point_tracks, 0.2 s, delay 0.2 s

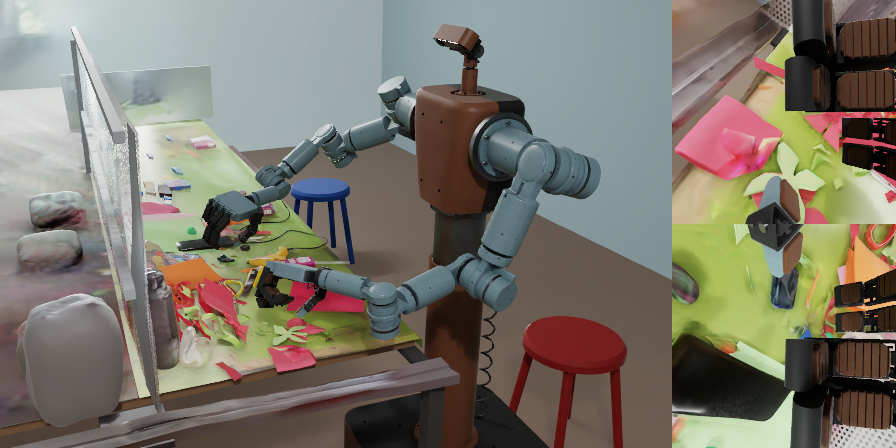R -326 57 2129, -22 90 37, 86 0 51, 52, tips -73 -70 111, -84 -132 118, -62 -146 116, -14 -82 62, 5 -92 53. L -117 196 1663, -20 97 13, -96 -22 20, 62, tips -75 72 110, -85 145 115, -60 155 113, -12 82 61, 8 92 53. Camera 842, 0 -94 -34
0: (231.8, 206.2, 2.084)
1: (213.5, 243.6, 2.110)
2: (236.4, 243.2, 2.147)
3: (-0.073, -0.070, 0.111)
4: (-0.084, -0.132, 0.118)
5: (-0.062, -0.146, 0.116)
6: (-0.014, -0.082, 0.062)
7: (0.005, -0.092, 0.053)
10: (294.9, 259.0, 1.647)
11: (268.2, 305.1, 1.671)
12: (301.7, 313.8, 1.655)
13: (-0.075, 0.072, 0.110)
14: (-0.085, 0.145, 0.115)
15: (-0.060, 0.155, 0.113)
16: (-0.012, 0.082, 0.061)
17: (0.008, 0.092, 0.053)

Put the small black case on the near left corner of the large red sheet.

0: (232.4, 221.7, 2.111)
1: (216.8, 259.1, 2.135)
2: (234.1, 258.2, 2.168)
3: (-0.071, -0.075, 0.106)
4: (-0.079, -0.122, 0.115)
5: (-0.057, -0.136, 0.114)
10: (294.9, 259.0, 1.647)
11: (268.3, 305.2, 1.670)
12: (301.6, 313.8, 1.654)
13: (-0.075, 0.071, 0.110)
